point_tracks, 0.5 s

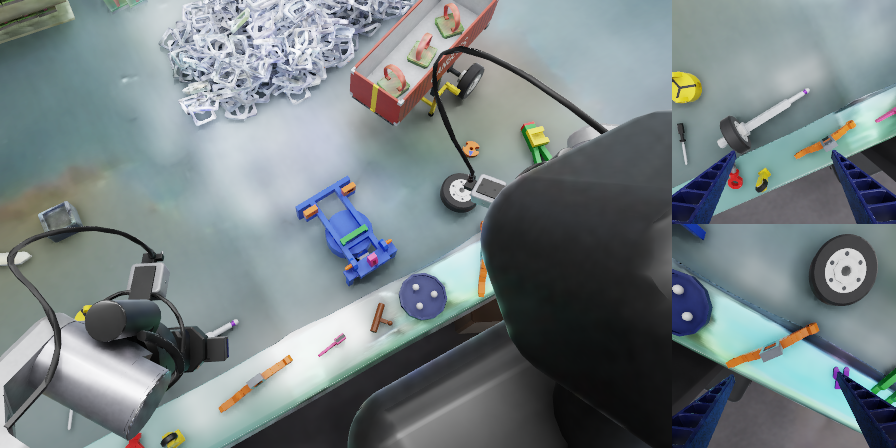R 292 25 886, -15 26 95, 51 -81 30, 103. L -221 173 733, -1 10 99, 100 -5 2, 97. Camera 918, 0 -35 -94
0: (542.6, 219.6, 0.772)
1: (490.5, 268.3, 0.867)
2: (519.9, 209.9, 0.905)
10: (151.3, 358.8, 0.613)
11: (221.6, 343.0, 0.733)
12: (139.3, 347.4, 0.732)

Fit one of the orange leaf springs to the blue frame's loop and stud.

0: (516.4, 217.1, 0.774)
1: (490.0, 260.3, 0.876)
2: (502.3, 220.9, 0.898)
10: (150.8, 358.7, 0.613)
11: (221.1, 342.8, 0.733)
12: (138.6, 347.5, 0.731)
